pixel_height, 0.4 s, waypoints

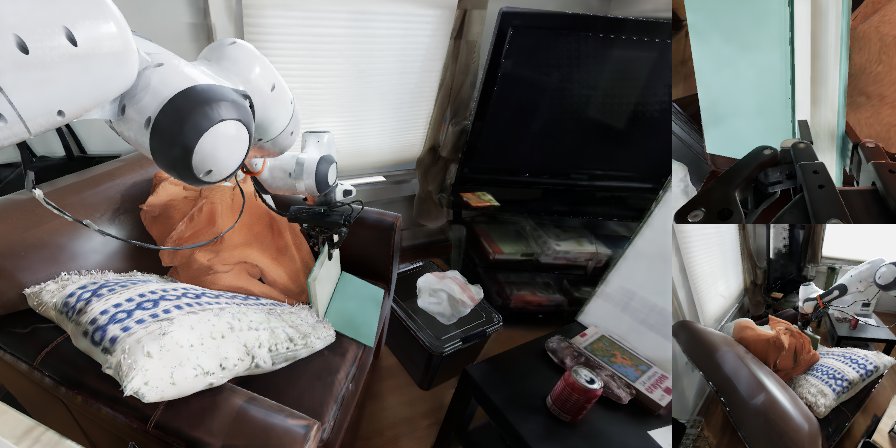R -5 542 759, 8 100 -5, -95 10 28, 24. Camera 861, 2 50 87, 100 -5 0

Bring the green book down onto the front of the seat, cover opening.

R324257310499500501476
